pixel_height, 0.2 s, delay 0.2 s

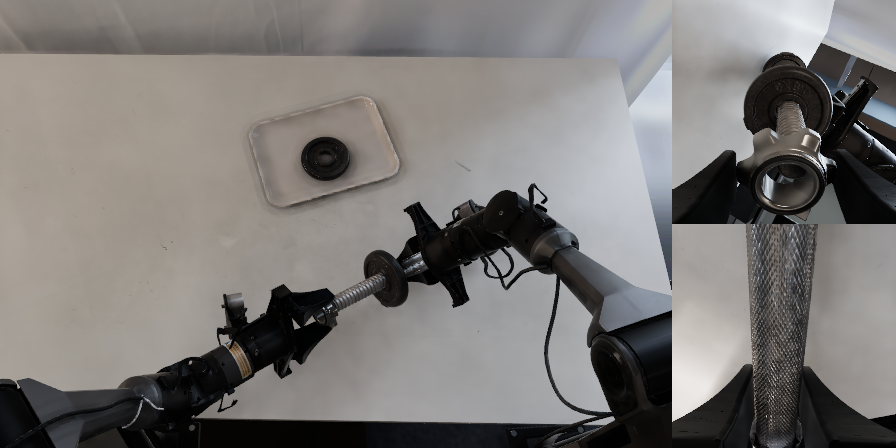R 108 829 292, -53 85 0, 44 27 -86, 25. L -26 781 207, 78 34 52, 6 -87 48, 56. Camera 930, -1 91 41, 100 1 0

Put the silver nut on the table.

R408267100500500500475 L322312151501501499495
